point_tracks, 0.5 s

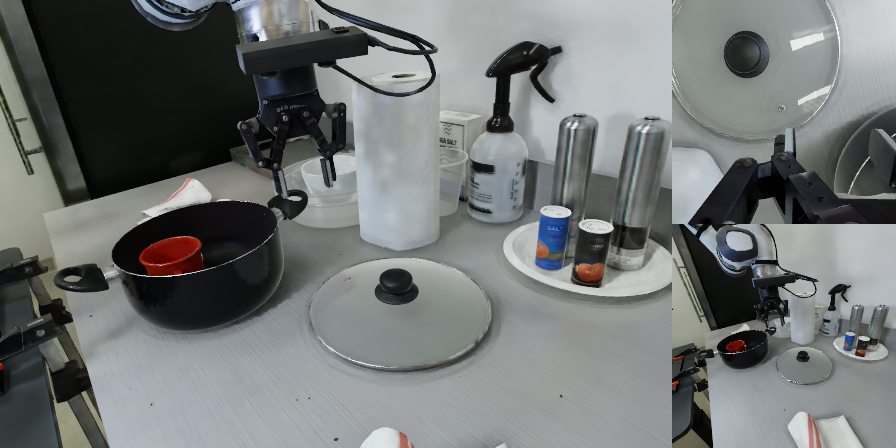R -39 -51 573, 17 94 31, -94 25 -24, 56. Camera 384, -10 -90 -43
0: (287.2, 90.3, 0.536)
1: (333.3, 178.7, 0.582)
2: (277.4, 191.9, 0.564)

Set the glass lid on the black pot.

0: (381.5, 123.7, 0.505)
1: (421.6, 216.2, 0.552)
2: (351.9, 219.7, 0.562)
